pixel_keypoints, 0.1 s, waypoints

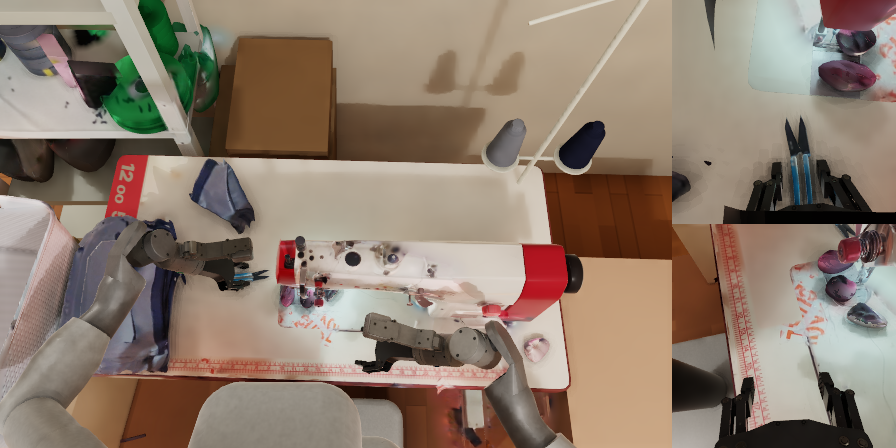R 57 247 1079, -70 13 70, 20 -90 38, 61. L -206 114 1198, 56 26 79, 12 91 -39, 34. Camera 1167, 0 -39 -92

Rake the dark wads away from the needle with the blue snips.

R575685500524710501531655499 L355565505401597497399558500
